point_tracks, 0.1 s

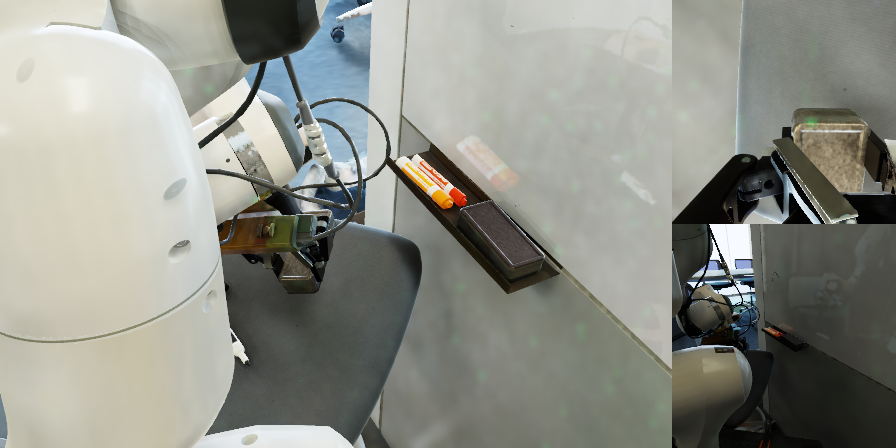R -49 65 978, 30 68 67, -93 5 37, 51. Camera 765, 0 -75 -66
0: (267.8, 211.0, 0.898)
1: (324.3, 271.7, 0.965)
2: (276.5, 273.1, 0.991)

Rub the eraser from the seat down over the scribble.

0: (269.3, 165.0, 0.867)
1: (331.1, 222.0, 0.935)
2: (311.0, 227.8, 0.949)
